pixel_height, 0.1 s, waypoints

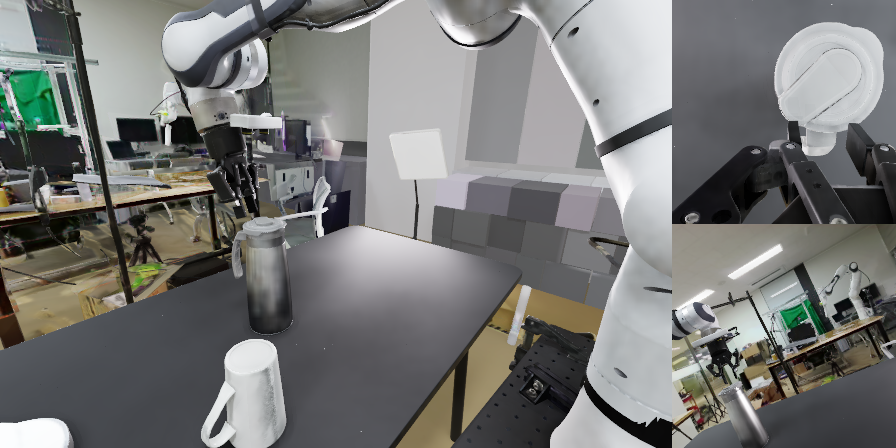R -187 172 650, 24 97 -7, -30 0 -95, 40. Camera 430, 0 30 95, 100 0 0

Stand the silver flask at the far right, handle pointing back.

R239227220500504500520
